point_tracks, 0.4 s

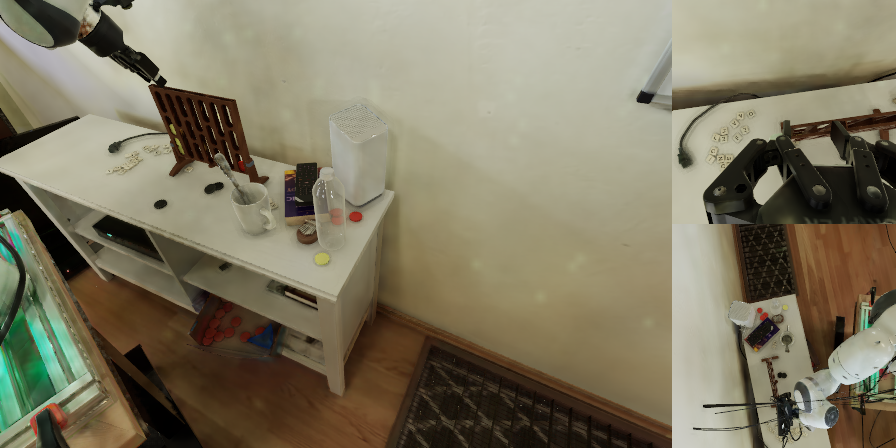R -435 -346 815, 30 27 91, 83 39 -39, 49. Camera 570, -4 -71 -70
0: (108.6, 41.4, 0.705)
1: (145.6, 76.3, 0.828)
2: (163.6, 82.9, 0.801)

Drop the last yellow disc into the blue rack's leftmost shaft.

0: (119.2, 25.6, 0.664)
1: (162.3, 69.9, 0.782)
2: (172.5, 79.2, 0.742)
